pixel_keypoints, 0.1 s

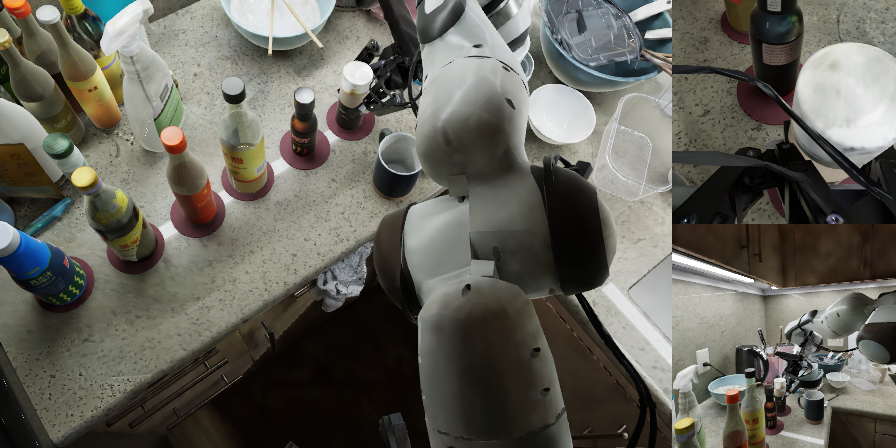R 23 -217 938, -77 44 47, -30 -89 33, 42. Camera 853, 7 -38 -92

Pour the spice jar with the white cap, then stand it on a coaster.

R570258507516325515513311501
